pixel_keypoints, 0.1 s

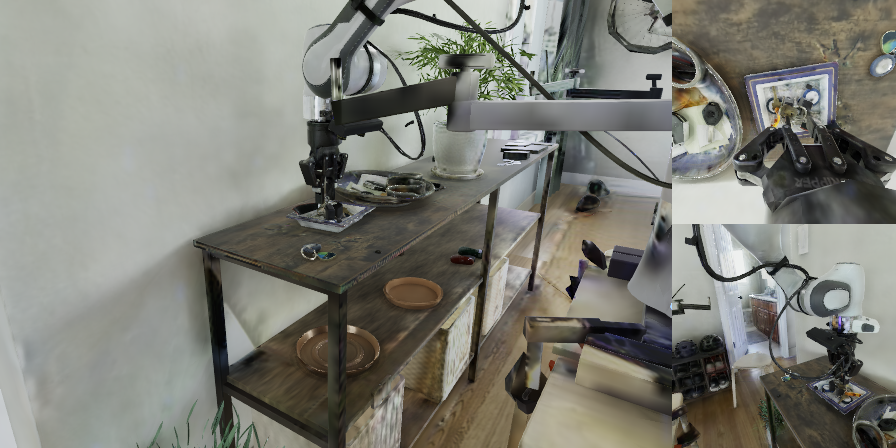R -24 -61 1005, 0 95 32, -63 25 -73, 34. Camera 322, 0 -95 -32

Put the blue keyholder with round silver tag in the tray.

R488355475495436474481442478
